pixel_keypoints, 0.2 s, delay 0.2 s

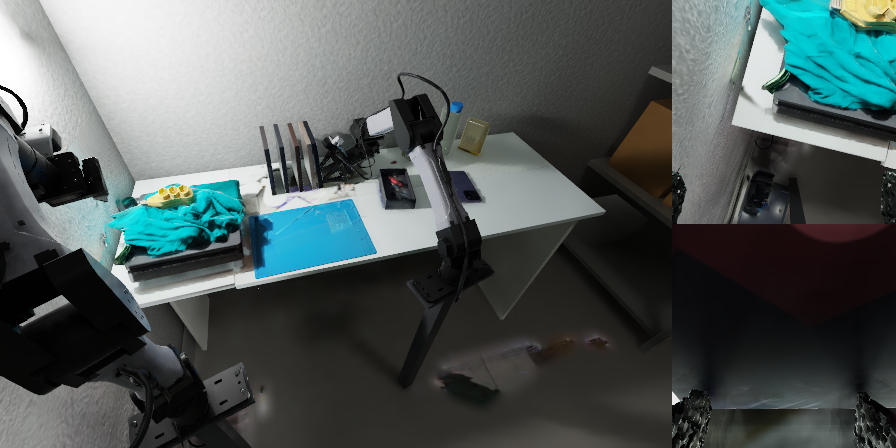R -42 -166 1070, -86 49 13, -26 -65 71, 69. L -434 -33 528, -23 31 92, 88 -34 34, 94. Camera 669, 0 -70 -72

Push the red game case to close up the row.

R512396500484438501477413505 L188419500
